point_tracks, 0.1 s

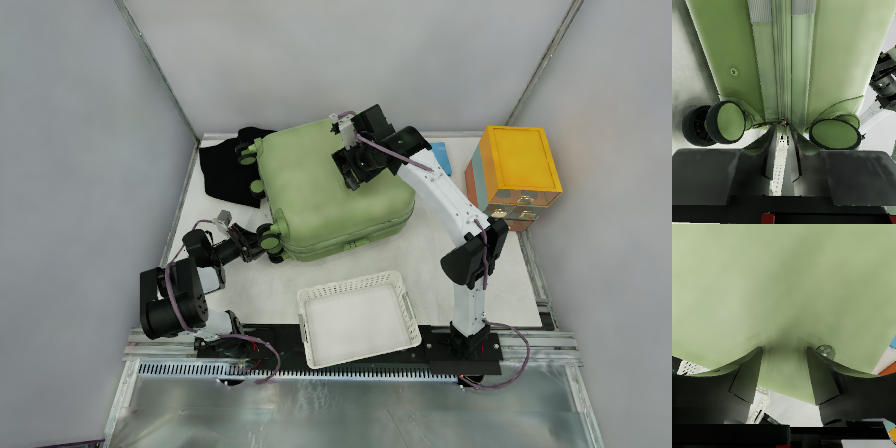R 53 -125 875, -38 -1 93, 74 -60 30, 57. L -184 45 941, 79 -48 38, 10 -50 -86, 15. Camera 956, -3 -49 -87
0: (378.9, 170.1, 0.764)
1: (345.3, 184.7, 0.864)
2: (366.6, 168.4, 0.887)
10: (231.9, 262.5, 0.896)
11: (270.2, 237.2, 0.926)
12: (271.0, 243.0, 0.956)

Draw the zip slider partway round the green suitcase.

0: (379.0, 175.8, 0.782)
1: (348.1, 193.7, 0.882)
2: (369.1, 177.6, 0.907)
10: (234.8, 267.2, 0.892)
11: (275.9, 246.8, 0.920)
12: (276.7, 250.3, 0.937)
